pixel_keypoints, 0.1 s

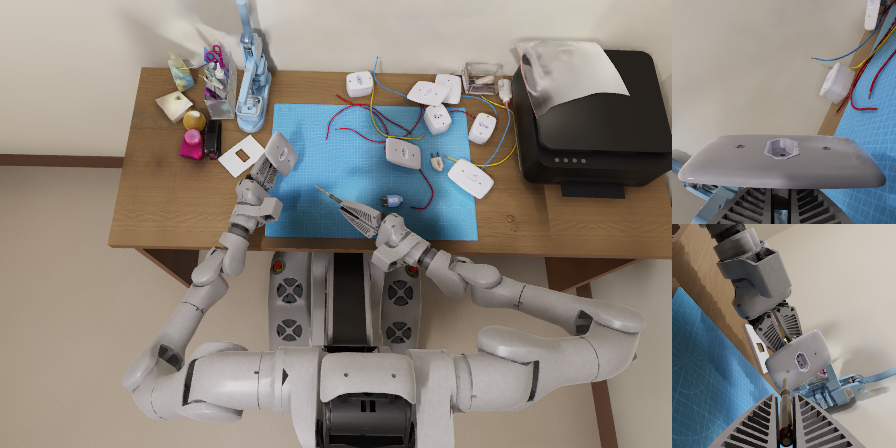R 26 -44 1214, -79 -51 34, 14 -69 -71, 11. L -174 -200 1297, 32 -89 33, 43 45 78, 12. Camera 1252, 2 -34 -94

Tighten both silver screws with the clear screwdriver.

R544490487507462489506455493 L422449500440397496436391504
